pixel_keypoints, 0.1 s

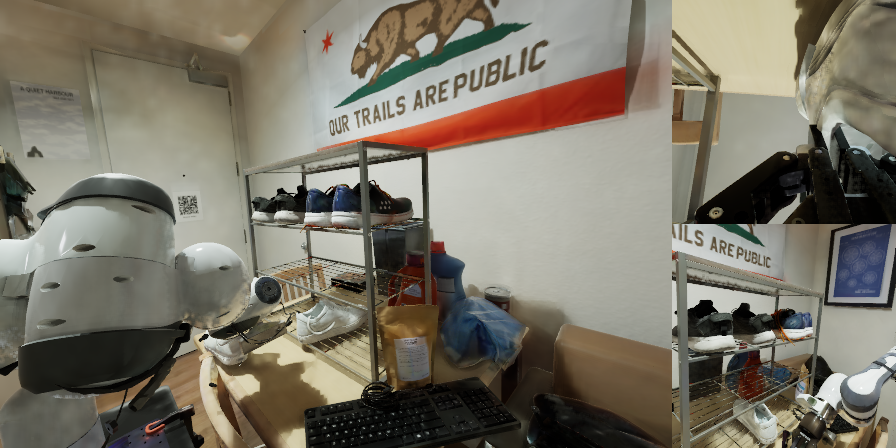R -319 329 891, -47 50 73, -76 20 -62, 11. Camera 527, -7 -99 -12

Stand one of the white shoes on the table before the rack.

R411641508405647506399651514
